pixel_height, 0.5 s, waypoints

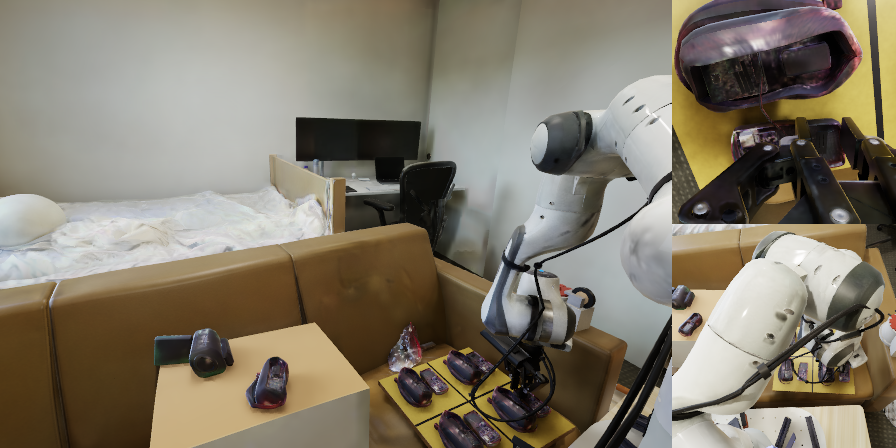R 496 676 726, 0 100 1, -23 -1 97, 26. Camera 776, 0 28 96, 100 0 0

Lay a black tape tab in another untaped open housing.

R536319289498465503504
